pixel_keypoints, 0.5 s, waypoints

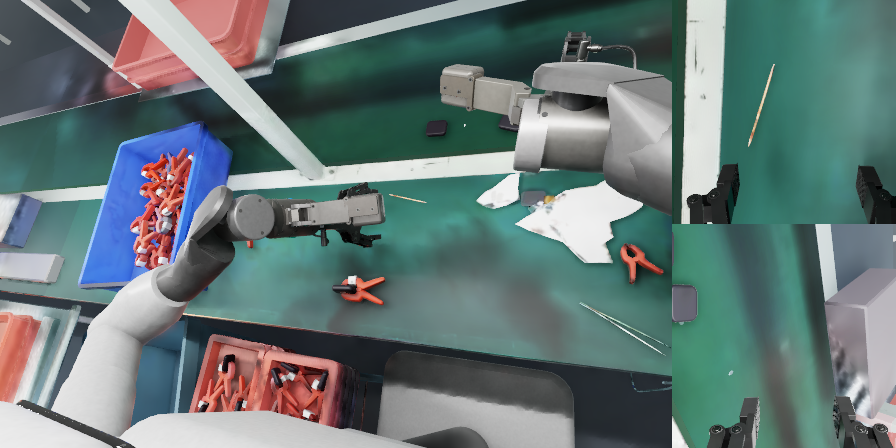R 300 -202 533, 42 -51 75, -10 -84 -53, 45. L 66 -16 736, 75 -4 66, 7 100 -2, 72. Camera 710, -44 -35 -83

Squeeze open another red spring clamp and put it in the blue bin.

R732305500727303500737224500 L443554507500617471504536510
